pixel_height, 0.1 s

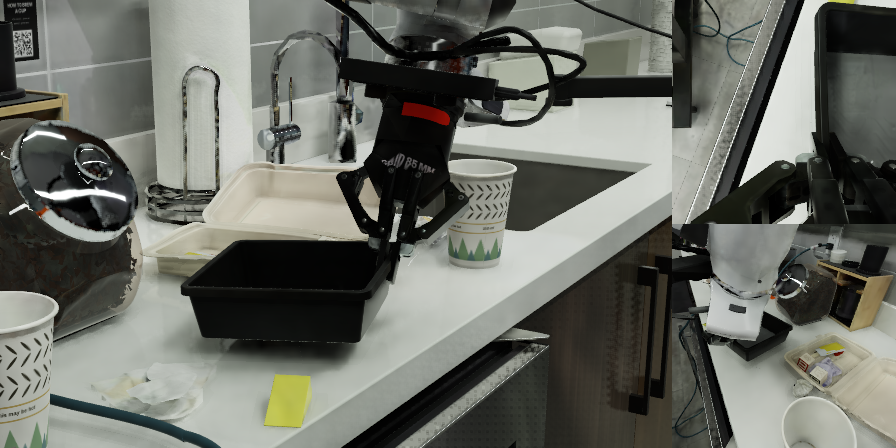R 48 299 1002, -21 88 -43, -97 -12 23, 8. Camera 366, 0 25 97, 100 0 0

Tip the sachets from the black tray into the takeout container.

R373278056501499506492
